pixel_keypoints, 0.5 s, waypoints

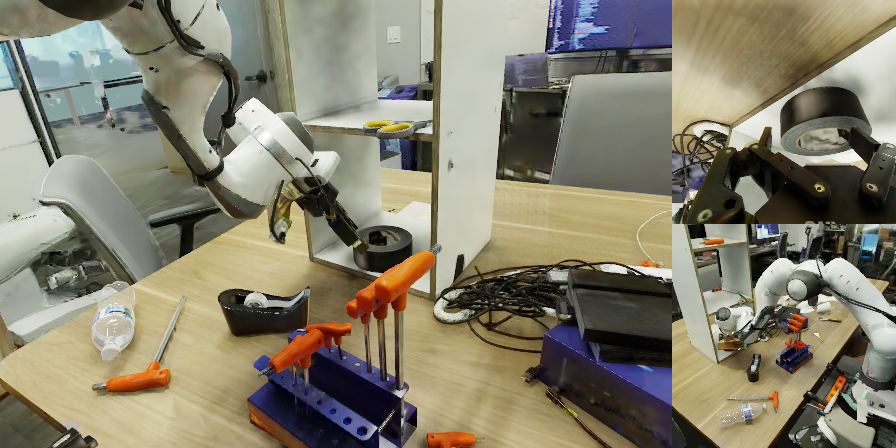R 49 35 859, 62 66 43, -18 -41 89, 83. Camera 473, -8 -91 -41

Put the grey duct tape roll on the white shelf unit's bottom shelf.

R453463452498544452490511452
